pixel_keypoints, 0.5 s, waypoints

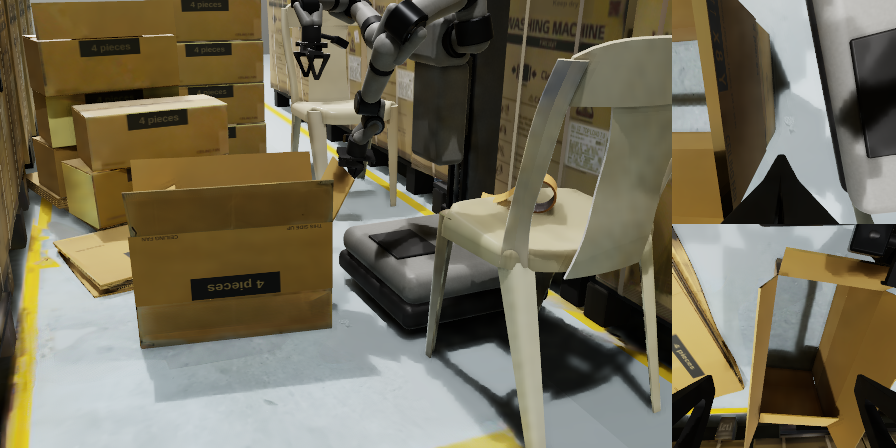R -72 -434 1967, -1 96 29, 37 28 -89, 89. L 41 -122 1934, -16 82 54, 98 6 20, 0. Base. Camera 954, 0 -94 -34

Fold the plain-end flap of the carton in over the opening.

R475213503471277487477278513 L518377498513434498506433498 B500500500
